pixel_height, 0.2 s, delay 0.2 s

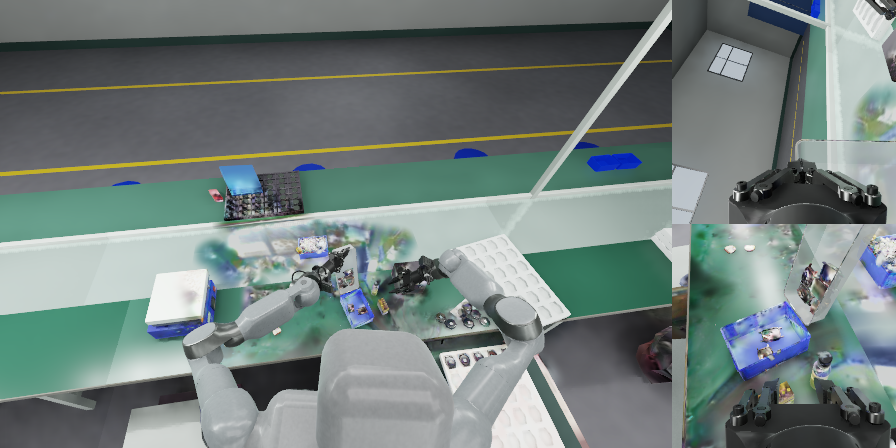R 256 1181 604, -61 79 5, 8 0 100, 41. L 75 1051 714, 59 19 79, 13 94 -32, 3. Camera 1332, 2 78 63, 100 -2 0

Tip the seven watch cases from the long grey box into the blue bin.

R391288150500500500501 L349248283501500499497
